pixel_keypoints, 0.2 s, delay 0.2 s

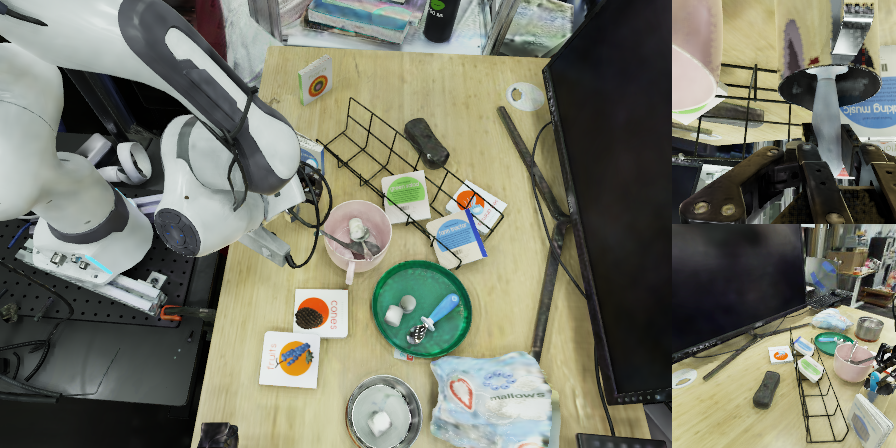R -51 -98 817, 42 -32 85, -85 -47 24, 23. Camera 797, 0 -46 -89

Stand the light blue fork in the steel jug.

R442447506480428509469420504
